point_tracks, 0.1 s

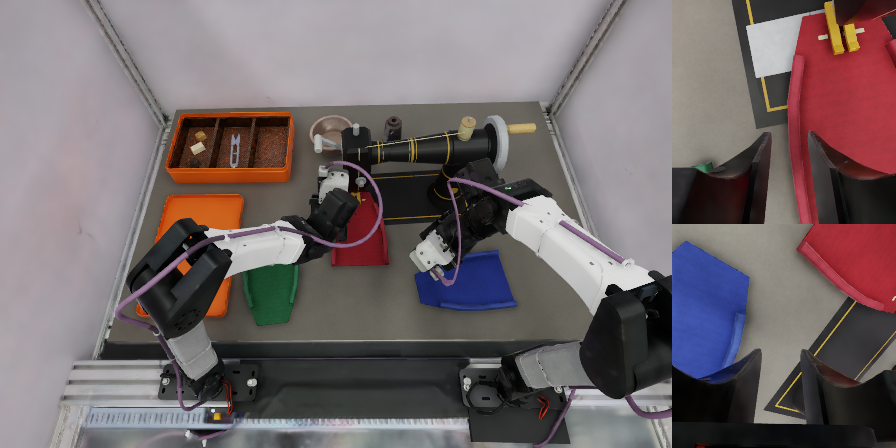R 211 42 821, -46 41 79, -60 -80 7, 33. L -10 -3 927, 10 -34 93, 99 10 -8, 30. Camera 858, -4 -49 -87
0: (478.1, 219.9, 0.727)
1: (443.6, 253.8, 0.820)
2: (428.0, 233.7, 0.823)
10: (325.1, 242.0, 0.815)
11: (342.1, 223.7, 0.925)
12: (321.2, 221.6, 0.929)

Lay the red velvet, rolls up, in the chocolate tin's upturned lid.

0: (478.0, 219.9, 0.727)
1: (443.4, 253.5, 0.820)
2: (428.2, 233.9, 0.823)
10: (326.0, 244.1, 0.822)
11: (343.1, 225.4, 0.932)
12: (322.7, 223.5, 0.936)
